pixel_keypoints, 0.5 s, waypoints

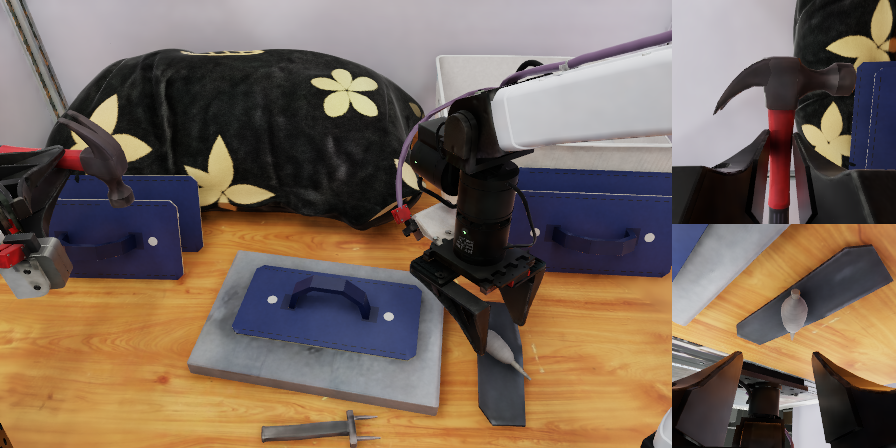R 185 119 587, 6 83 55, 81 -36 47, 65. L -301 -62 546, 68 -49 54, 3 76 65, 22. Camera 549, -2 -75 -67

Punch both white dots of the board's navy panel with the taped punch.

R680525501638671511690619507 L120494500227426487220402514
